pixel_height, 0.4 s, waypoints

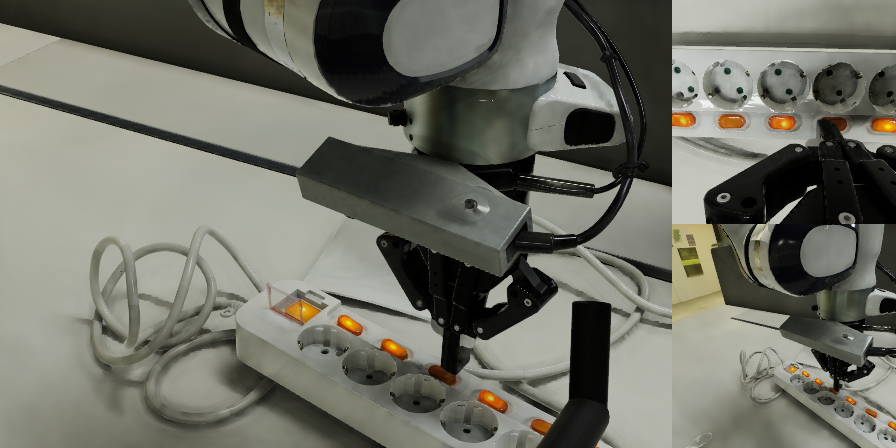R 83 436 530, 0 100 -1, -78 0 62, 0. Camera 503, 0 53 85, 100 0 0

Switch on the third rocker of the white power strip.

R457367052500500500499
